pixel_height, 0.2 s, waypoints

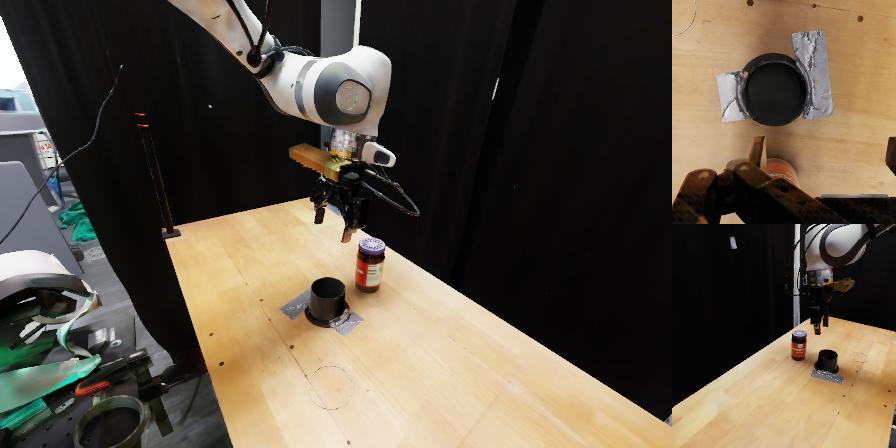R 1 295 528, -18 98 -7, -66 -7 75, 88. Camera 480, 2 46 89, 100 -4 0

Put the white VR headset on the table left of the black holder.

R310230199501490512499
